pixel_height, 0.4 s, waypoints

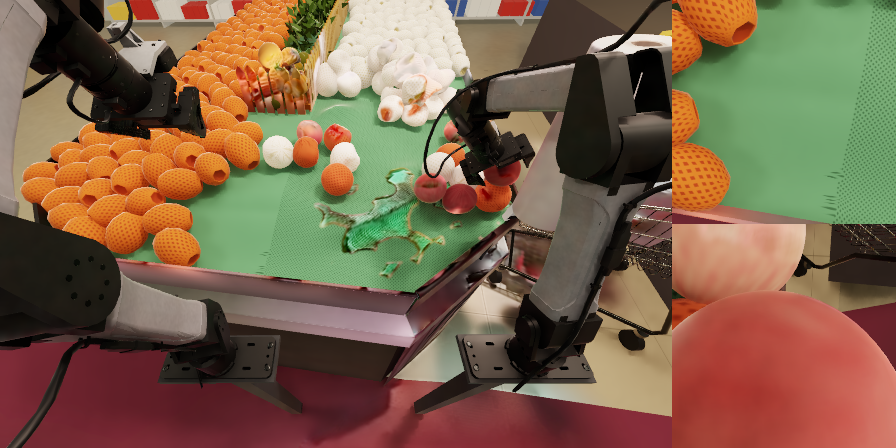R 387 447 509, 66 74 8, 75 -66 -9, 94. L -278 235 397, -1 88 47, 100 1 -1, 94. Camera 511, -3 78 63, 100 4 0

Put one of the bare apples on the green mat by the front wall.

R502169067505496503500
